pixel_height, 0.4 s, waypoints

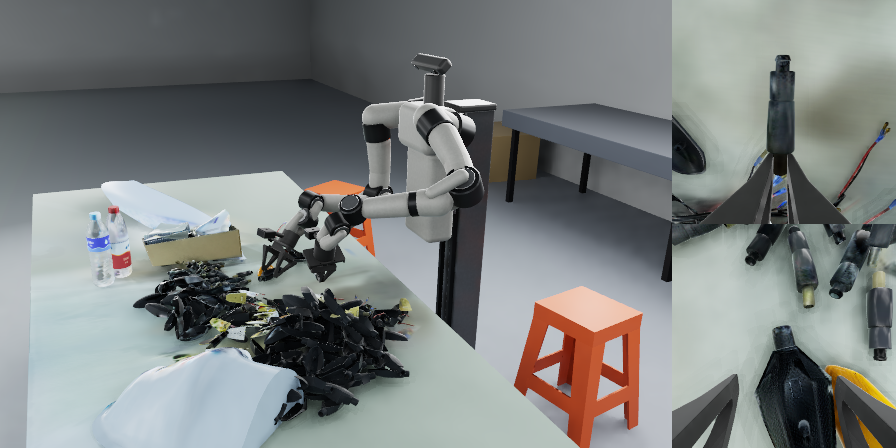R -199 801 1782, -49 78 -40, -65 -1 76, 61. L -40 747 1615, -9 93 37, 93 -5 35, 8. Camera 830, 0 34 94, 100 0 0

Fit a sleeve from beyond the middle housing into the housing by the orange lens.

R271272023500500499460 L321278083500500500492
